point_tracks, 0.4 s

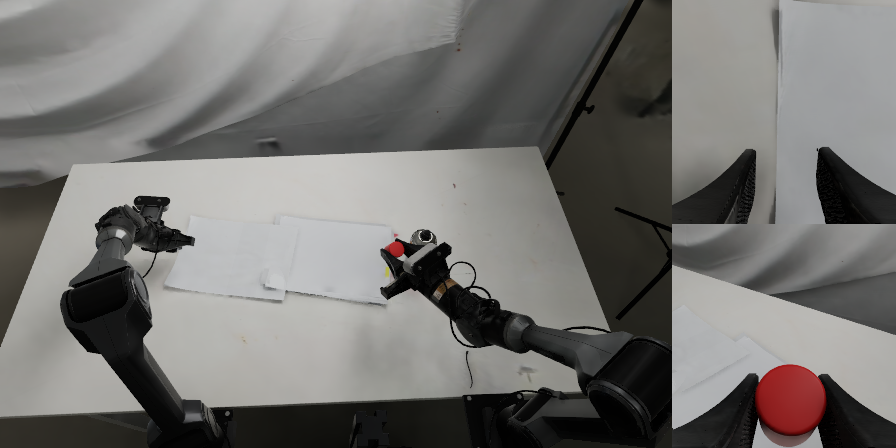R 116 53 841, -57 -51 65, 80 -51 31, 32. L -402 47 1010, 5 22 97, 100 7 -7, 34. Camera 943, -1 -54 -84
0: (436.2, 285.7, 0.763)
1: (383.5, 256.8, 0.833)
2: (402.8, 243.3, 0.849)
10: (146.9, 233.9, 0.893)
11: (181.8, 244.3, 1.008)
12: (160.5, 242.6, 1.012)

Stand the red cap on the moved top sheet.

0: (410.4, 279.0, 0.782)
1: (364.2, 250.4, 0.855)
2: (371.2, 244.9, 0.862)
10: (140.3, 245.0, 0.827)
11: (174.6, 246.5, 0.949)
12: (145.6, 247.8, 0.943)
